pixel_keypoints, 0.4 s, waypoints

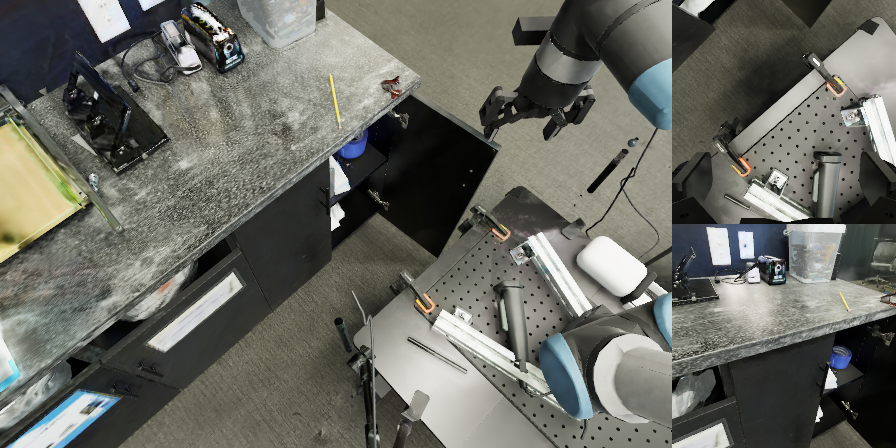R 289 -142 682, 1 40 92, 100 -2 0, 85. Camera 1231, 0 -45 -89

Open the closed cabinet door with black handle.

R599346731566404704618382702
